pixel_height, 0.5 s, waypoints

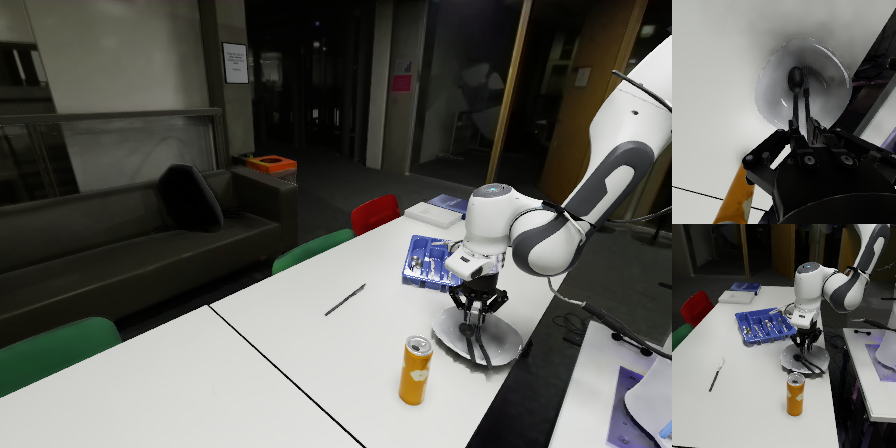R 356 529 660, 12 99 8, 96 -10 -26, 23. Camera 638, 1 40 92, 100 -3 0

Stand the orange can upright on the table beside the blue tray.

R468303176497504504554
